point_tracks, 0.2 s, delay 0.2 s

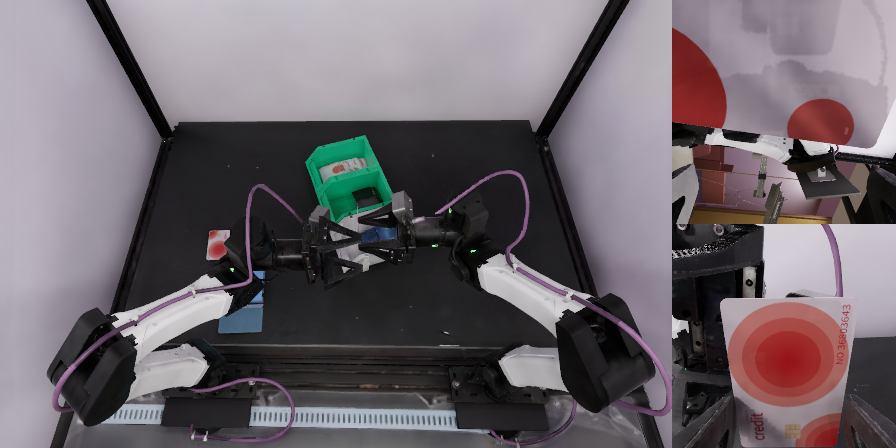R 55 18 798, -100 2 7, 2 -85 53, 53. L 34 54 752, 100 -2 -7, -6 -65 -76, 86. Camera 970, -2 -51 -86
0: (429.4, 232.2, 0.790)
1: (365.5, 250.4, 0.779)
2: (364.9, 217.2, 0.817)
10: (288.5, 255.4, 0.760)
11: (354.2, 235.6, 0.712)
12: (356.0, 271.1, 0.793)

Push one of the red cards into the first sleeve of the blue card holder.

0: (429.4, 231.7, 0.789)
1: (365.4, 249.6, 0.778)
2: (364.8, 216.7, 0.816)
10: (288.4, 248.3, 0.771)
11: (353.1, 228.1, 0.723)
12: (355.0, 264.5, 0.803)
